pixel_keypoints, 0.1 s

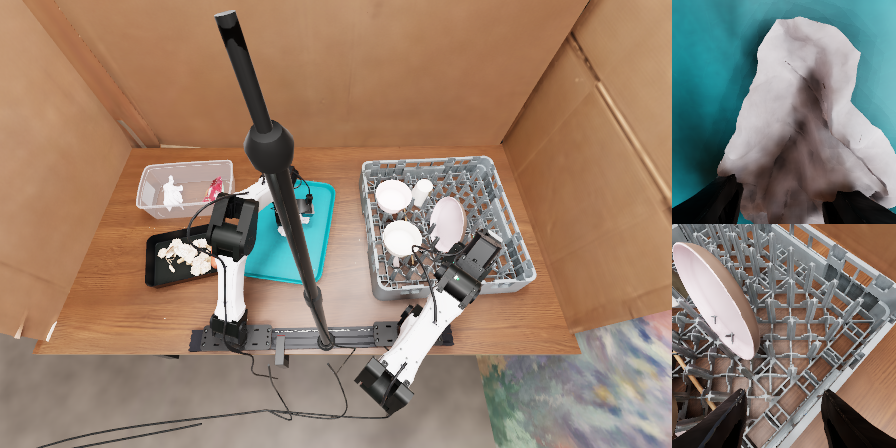R 355 88 845, 46 -13 88, 75 58 -31, 40. L -172 -15 1139, 2 41 91, 18 90 -40, 44. Camera 1018, 1 -48 -88

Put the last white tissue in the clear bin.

R627566500621538502643560499 L446463471452490482452482467
